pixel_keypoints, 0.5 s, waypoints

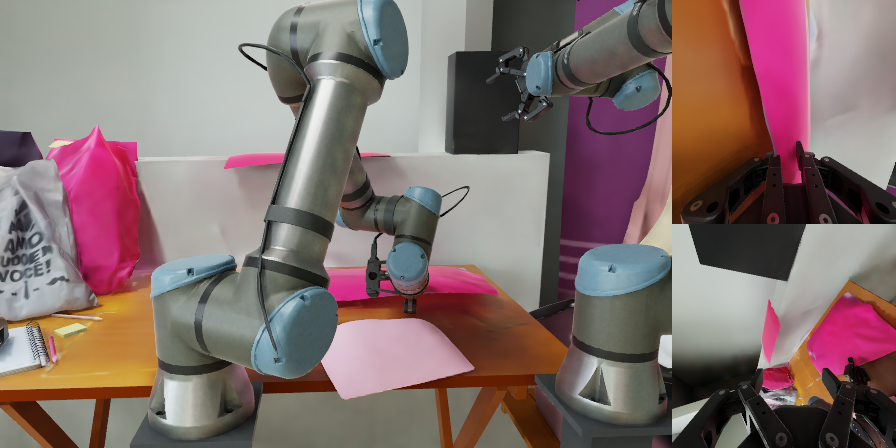R 351 -270 1189, -61 34 71, 33 93 -15, 88. L 178 153 1284, 14 25 96, 6 -97 25, 23. Camera 447, -1 -98 -20

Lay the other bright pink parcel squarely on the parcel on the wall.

R707274500651287500667348500 L561543424564508423563520436
